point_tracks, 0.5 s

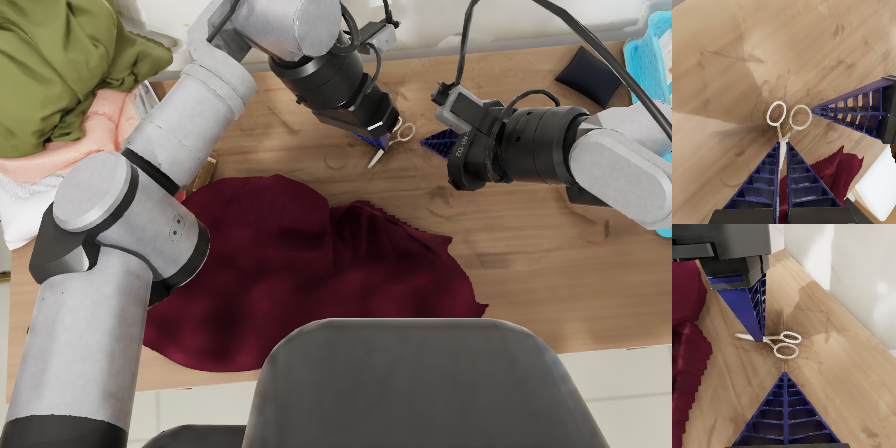R 124 -112 888, -67 -13 73, 42 -88 22, 0. L 62 -110 885, 47 34 81, 76 32 -57, 9. Camera 862, -3 -25 -97
0: (500.4, 146.9, 0.799)
1: (423.2, 149.2, 0.885)
2: (428.9, 136.7, 0.890)
10: (341.1, 100.5, 0.787)
11: (390.1, 146.8, 0.876)
12: (373.0, 141.5, 0.893)

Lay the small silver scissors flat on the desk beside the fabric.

0: (497.5, 146.6, 0.803)
1: (421.1, 148.8, 0.889)
2: (426.8, 136.5, 0.893)
10: (341.2, 103.3, 0.793)
11: (388.2, 148.6, 0.884)
12: (374.1, 144.2, 0.898)
